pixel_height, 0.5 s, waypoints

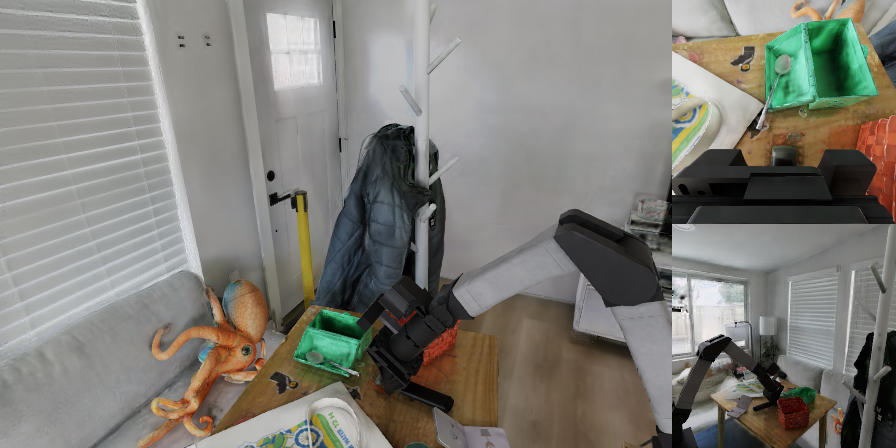R 82 609 637, -51 81 29, 50 1 87, 35. Camera 623, -2 36 93, 100 6 0

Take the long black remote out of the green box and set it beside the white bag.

R394381022501500500511
